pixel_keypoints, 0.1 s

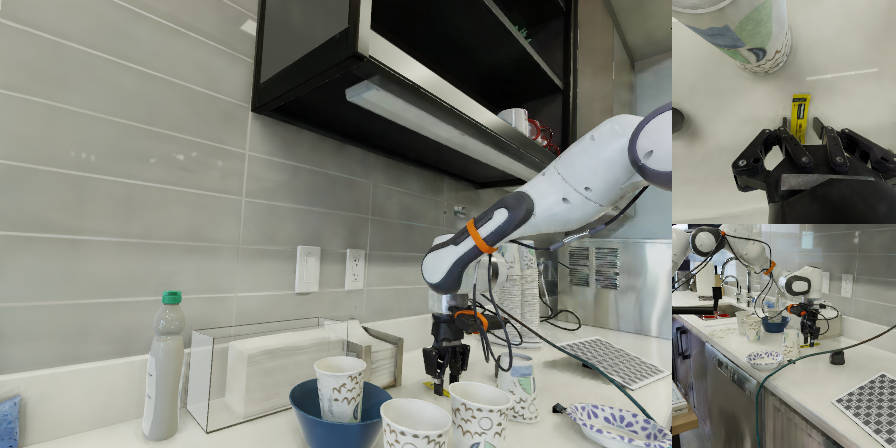R 250 372 774, -5 99 -10, -83 -10 -55, 50. Camera 316, 6 -100 7

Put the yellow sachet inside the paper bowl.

R610667502611746492603749521
